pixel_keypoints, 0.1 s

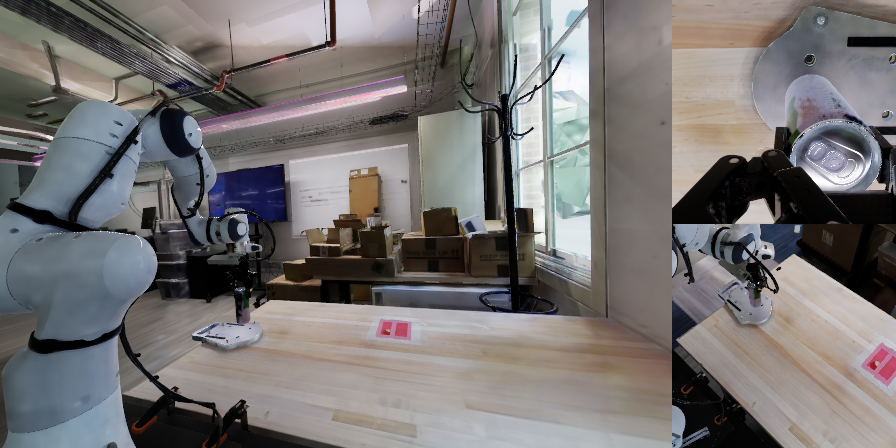R -373 285 966, 6 100 4, -95 5 30, 53. Camera 473, -6 -100 -4

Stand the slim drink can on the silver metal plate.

R398566511404611518396610505
